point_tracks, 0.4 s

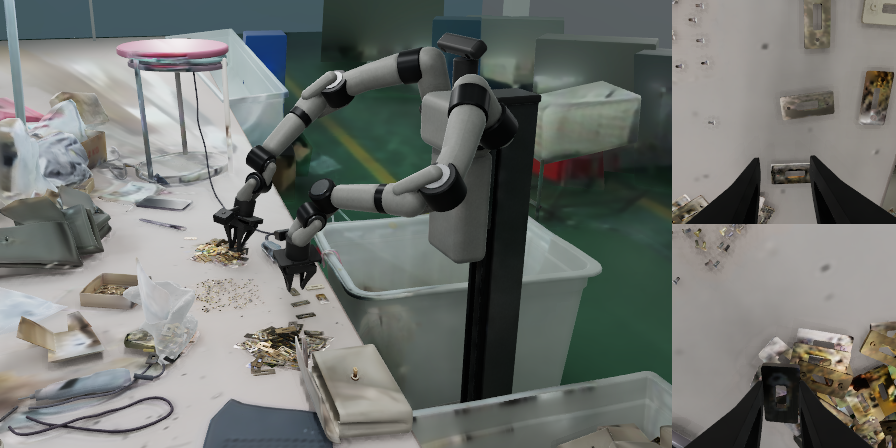R -273 61 2078, -23 95 19, -87 -29 41, 22. L -97 147 1820, -8 84 53, 92 -14 36, 31. Camera 828, 0 -94 -34
0: (244.7, 204.0, 2.055)
1: (242.0, 248.7, 2.069)
2: (229.5, 244.1, 2.086)
10: (298.1, 244.0, 1.755)
11: (305.3, 283.8, 1.829)
12: (285.3, 287.4, 1.810)

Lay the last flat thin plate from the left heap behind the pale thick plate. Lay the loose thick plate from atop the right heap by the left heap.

0: (252.9, 209.1, 2.016)
1: (251.9, 254.2, 2.034)
2: (239.7, 250.8, 2.046)
10: (299.5, 247.4, 1.712)
11: (308.2, 289.7, 1.780)
12: (287.2, 293.5, 1.762)
